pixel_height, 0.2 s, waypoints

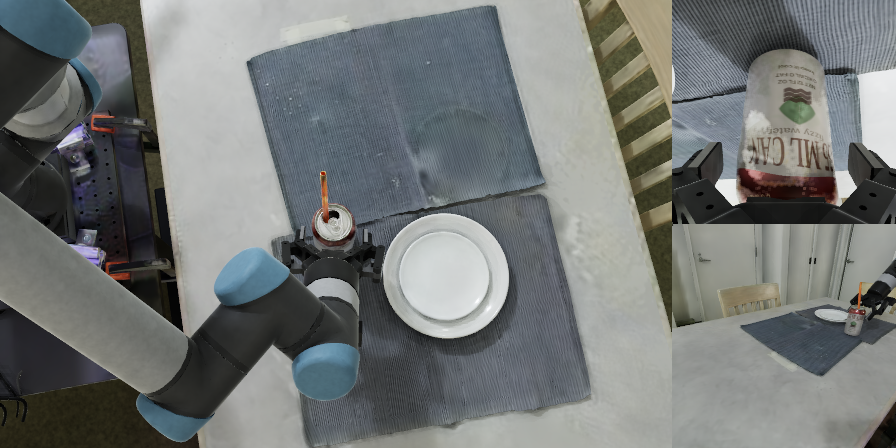R -1 1044 215, 3 71 71, -100 0 5, 85. Camera 1132, 0 98 22, 100 0 0

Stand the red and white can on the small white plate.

R334235088500500500478
